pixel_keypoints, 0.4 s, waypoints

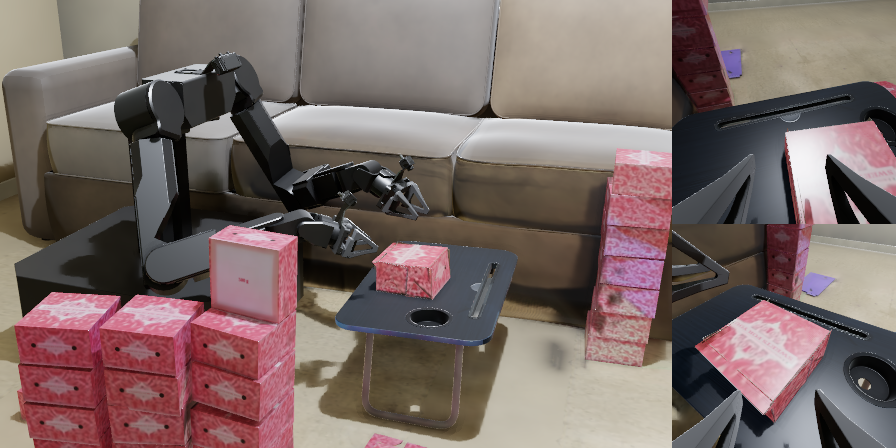R 78 47 1788, 91 26 34, 25 32 -91, 54. L 206 -29 1894, 74 59 -33, -56 27 -78, 55. Camera 1029, 0 -94 -34

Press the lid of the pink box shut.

R484498497526507499536523496 L546441500574490498590477501
